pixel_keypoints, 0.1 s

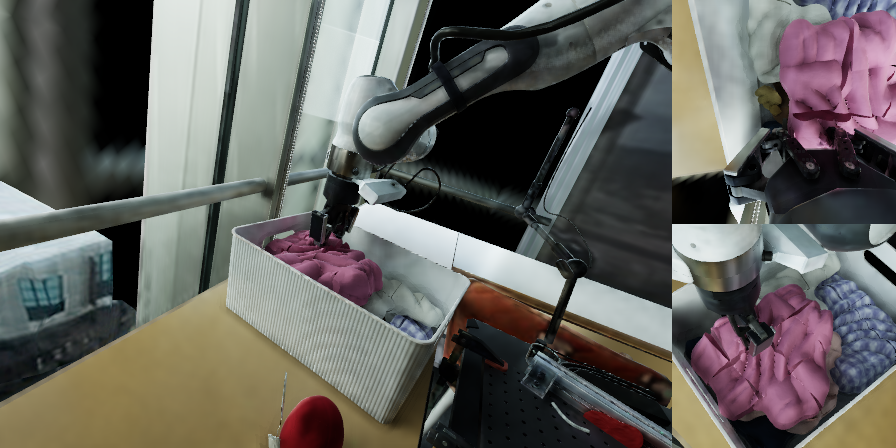R -21 54 697, -26 91 33, -53 15 -83, 55. Camera 405, 25 -91 -33

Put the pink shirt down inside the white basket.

R522407434510492415501496460
